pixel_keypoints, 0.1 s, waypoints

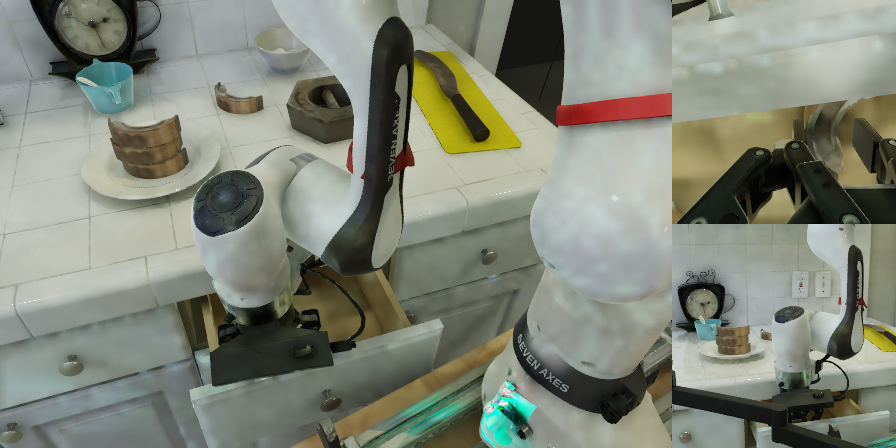R -85 189 747, 5 62 78, -99 16 -6, 40. Camera 714, 1 -73 -69

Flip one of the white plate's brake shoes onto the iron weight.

R426583412463644427417656425
